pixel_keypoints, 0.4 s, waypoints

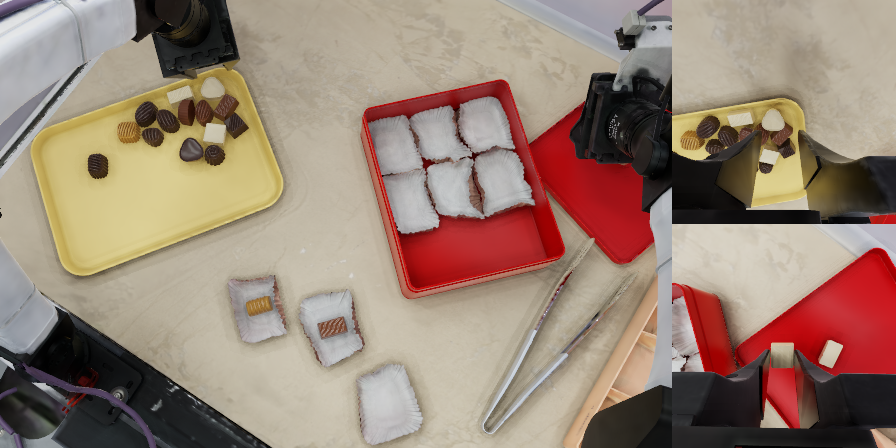R 324 -121 745, -3 -45 89, 100 -2 3, 26. L -168 -211 763, -3 -15 99, 97 -23 0, 43. Camera 751, 0 -27 -96

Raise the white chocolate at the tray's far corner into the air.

R804406492745354492772353491 L353243502397254502348271501
